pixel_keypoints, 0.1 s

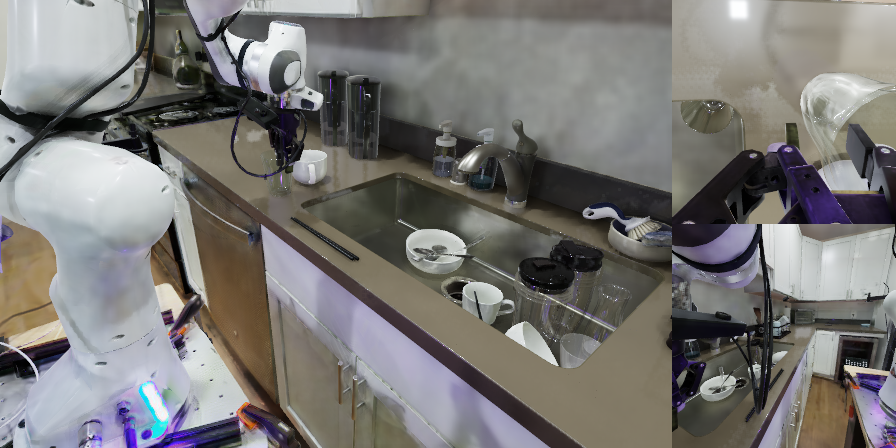R -136 -156 1076, -9 80 59, -60 -52 61, 40. Camera 467, -1 -88 -48

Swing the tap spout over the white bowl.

R450341491454412494444399490
